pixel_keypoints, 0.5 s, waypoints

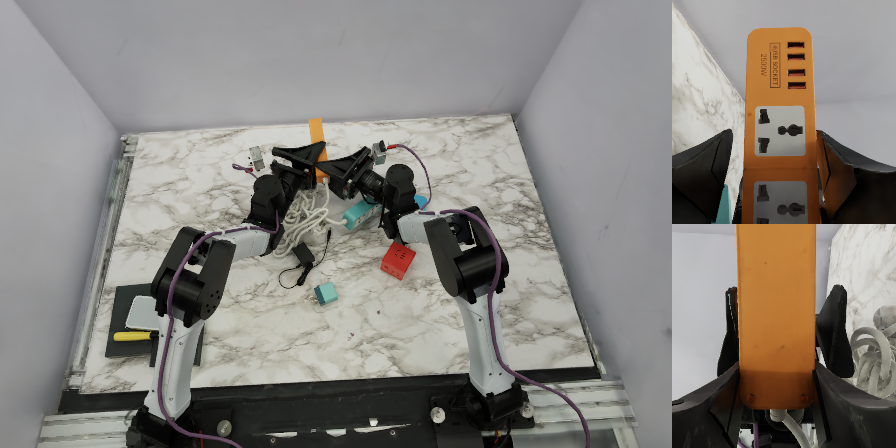R -29 -126 909, -81 -54 23, 0 39 92, 50. L -42 -170 933, 36 -86 37, 1 -39 -92, 67. Camera 889, -1 -45 -89

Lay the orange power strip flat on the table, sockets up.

R530460500487416521488425478 L462455500481379501483406495
